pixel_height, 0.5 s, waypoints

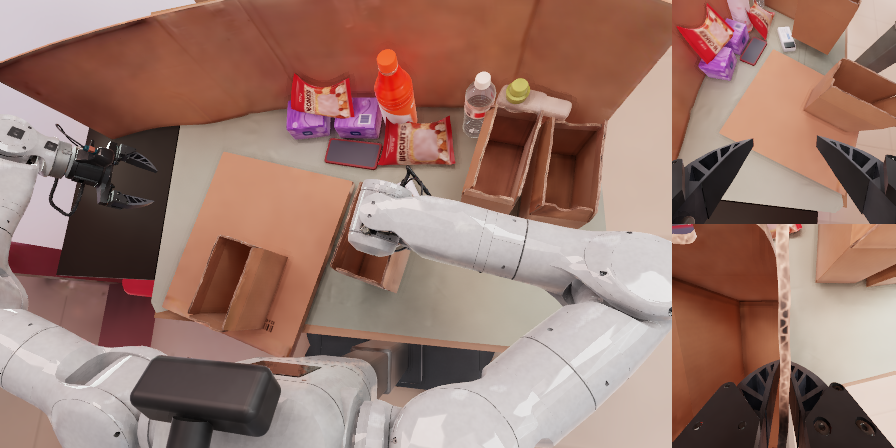R -84 784 146, 2 100 5, 94 0 -34, 5. L -649 671 291, 46 89 -5, 12 -12 -99, 89. Camera 978, -27 93 23, 96 28 0

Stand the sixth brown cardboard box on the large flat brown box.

R321210194500499499495 L150185307500500500501
